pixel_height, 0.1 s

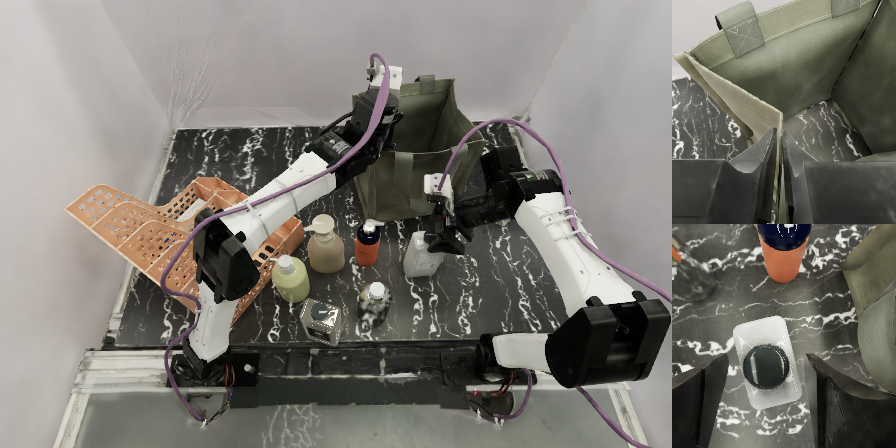R 188 664 370, -75 65 11, 15 0 99, 61. L 88 556 585, 29 31 91, 95 -2 -30, 3. Camera 846, -2 86 51, 100 2 0

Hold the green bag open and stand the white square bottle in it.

R431233182500500500496 L382125287500500500497
